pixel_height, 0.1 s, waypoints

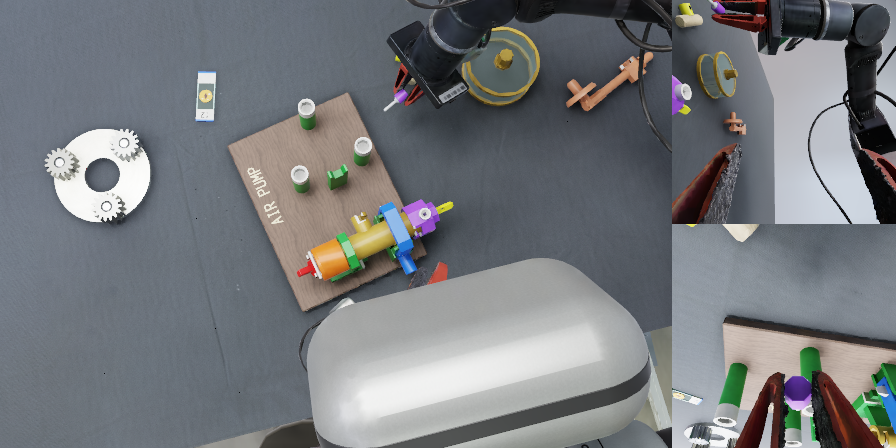R 88 921 337, -28 94 -16, 58 3 -81, 12. L 108 827 87, 35 4 94, 18 -98 -2, 61. Camera 1037, 0 98 17, 100 0 0

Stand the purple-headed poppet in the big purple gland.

R405085132502500500488 L433278209500500500501
